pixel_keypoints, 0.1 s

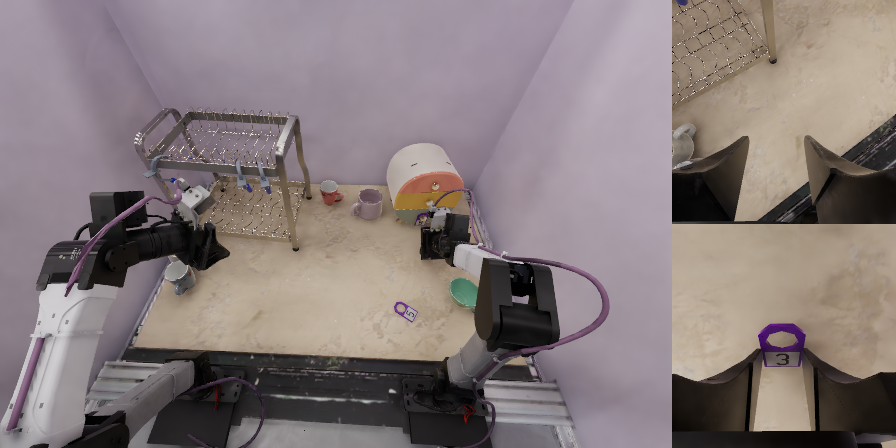R 311 87 888, -4 -8 100, 100 -5 4, 39. L -271 48 601, 51 -13 85, 79 47 -40, 55. Camera 801, -1 -63 -78

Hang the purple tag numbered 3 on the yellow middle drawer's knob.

R610536500588511489602509488 L326550500391543502373520497
